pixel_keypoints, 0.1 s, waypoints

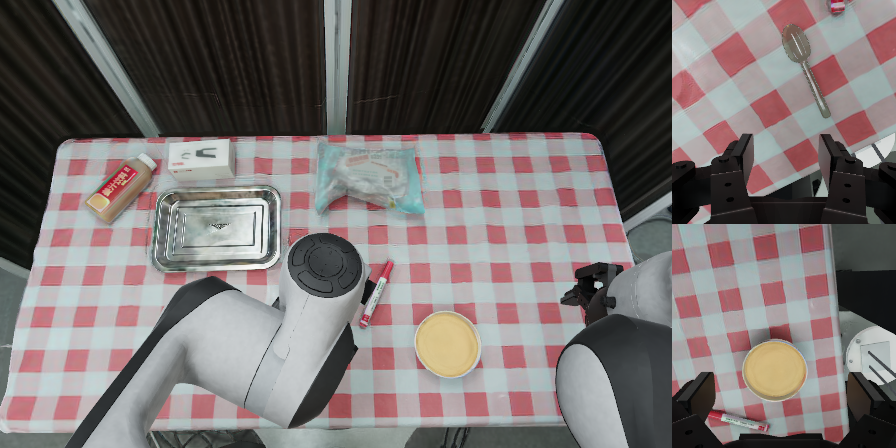R 293 142 573, -1 38 93, -15 91 -38, 85. L -40 182 712, -9 45 89, 85 51 -17, 43. Camera 882, 0 -38 -93

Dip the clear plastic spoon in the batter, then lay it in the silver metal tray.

L490658573508700560469682556
